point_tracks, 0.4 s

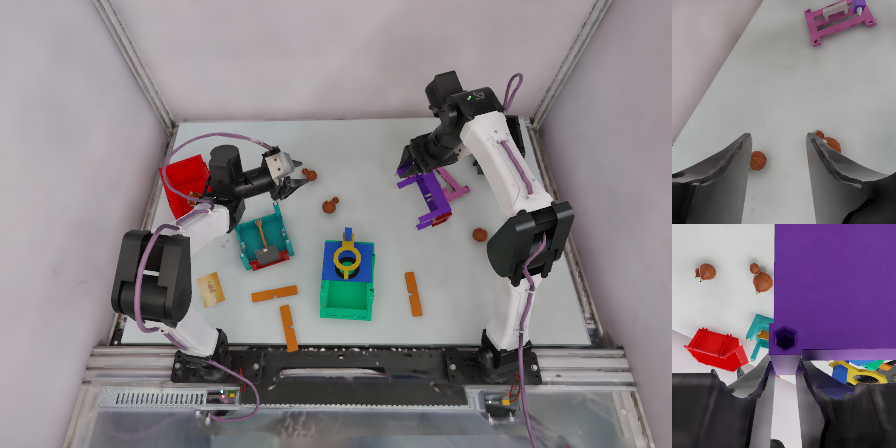R 157 -120 910, -21 28 93, 38 91 -19, 14. L -82 -122 961, 88 -33 35, 40 91 -13, 39. Camera 968, -3 -50 -87
0: (429.0, 145.5, 0.798)
1: (402.9, 163.8, 0.913)
2: (409.2, 177.2, 0.907)
10: (253.2, 187.8, 0.919)
11: (306.1, 183.5, 0.957)
12: (296.5, 161.3, 0.965)

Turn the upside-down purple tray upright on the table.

0: (418.3, 131.0, 0.801)
1: (368.0, 148.1, 0.875)
2: (370.7, 157.0, 0.874)
10: (278.3, 185.4, 0.941)
11: (331.4, 183.5, 0.955)
12: (324.3, 159.8, 0.957)
